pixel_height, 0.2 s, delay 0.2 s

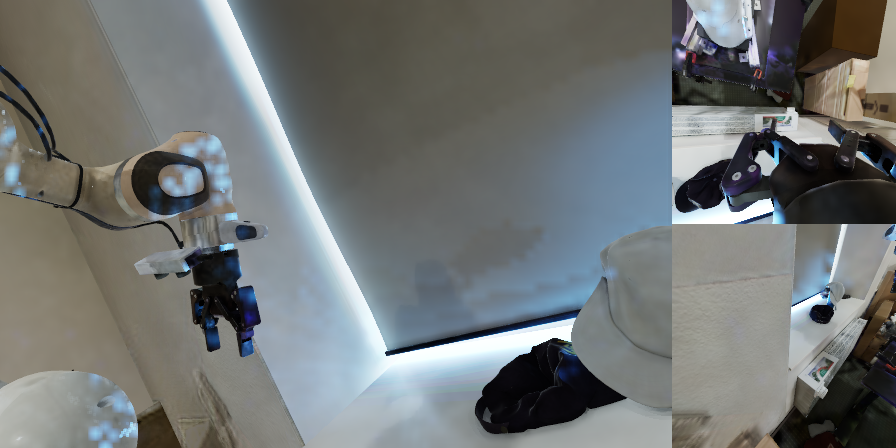R -229 86 700, -30 95 4, -69 -25 68, 88. Camera 401, 2 -3 100, 90 44 0

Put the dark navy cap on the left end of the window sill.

R262349297499493492500
